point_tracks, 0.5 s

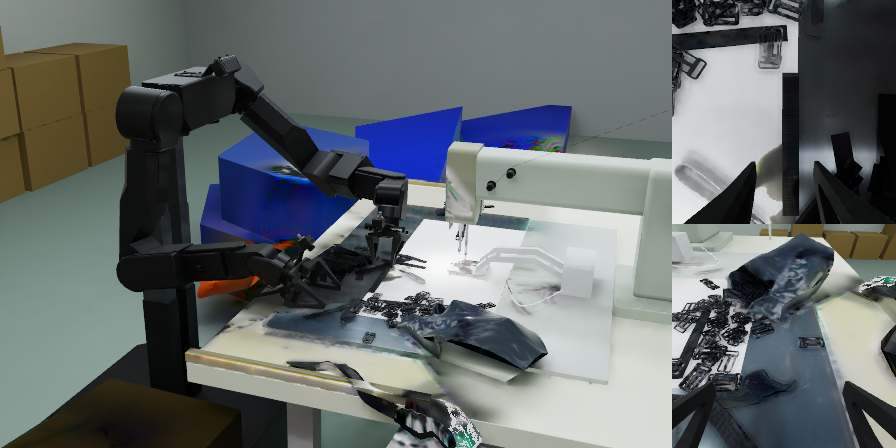R -17 155 1684, 88 45 -18, -34 31 -89, 99. L 117 94 1899, -12 99 -6, -95 -9 31, 43. Camera 787, 0 -94 -34
0: (281.3, 269.7, 1.706)
1: (337.7, 284.5, 1.737)
2: (318.5, 305.8, 1.631)
10: (388.7, 214.1, 1.907)
11: (370.9, 260.7, 1.909)
12: (395.5, 263.5, 1.890)

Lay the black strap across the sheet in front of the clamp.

10: (385.4, 226.2, 1.906)
11: (367.5, 272.5, 1.907)
12: (389.7, 275.7, 1.889)
